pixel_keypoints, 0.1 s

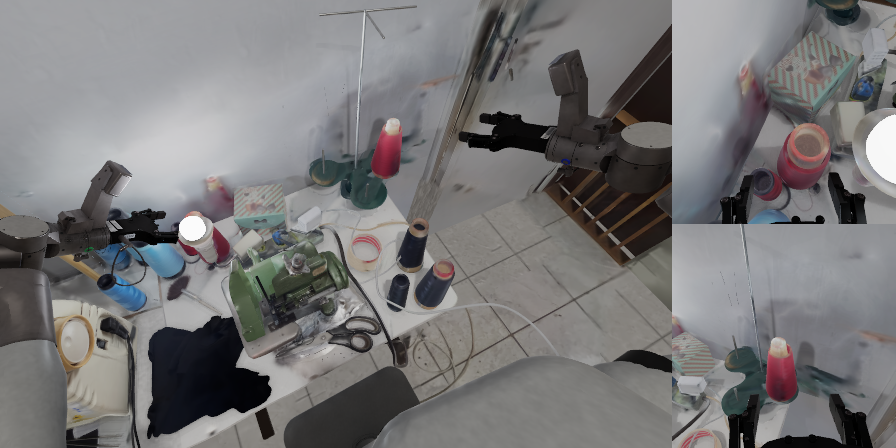R 275 -189 649, -65 -36 67, 71 -60 38, 67. L -374 2 743, 48 -11 87, 76 56 -34, 70. Camera 815, 0 -53 -85

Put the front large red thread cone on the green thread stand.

R704374500626374499652340502 L292517529357523525334490524
